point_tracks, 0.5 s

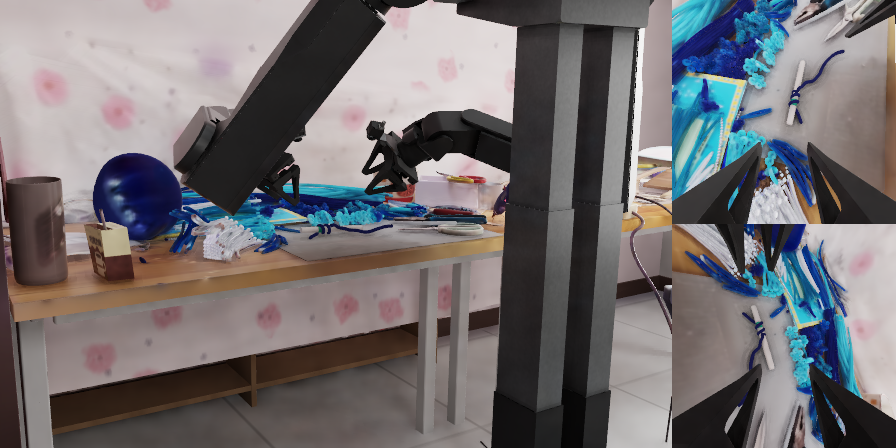R 66 -87 1413, -75 49 45, -7 -73 68, 54. L -97 -53 1363, 39 70 60, 67 24 -71, 52. Camera 296, 0 -98 -19
0: (417.7, 147.3, 1.359)
1: (371.4, 193.2, 1.388)
2: (367.4, 167.5, 1.438)
10: (256.7, 148.3, 1.291)
11: (297.1, 200.3, 1.338)
12: (273.7, 192.3, 1.389)

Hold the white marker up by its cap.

0: (403.5, 149.5, 1.348)
1: (362.4, 200.7, 1.373)
2: (352.1, 174.5, 1.417)
10: (261.0, 157.2, 1.323)
11: (303.7, 207.5, 1.355)
12: (285.6, 201.6, 1.411)
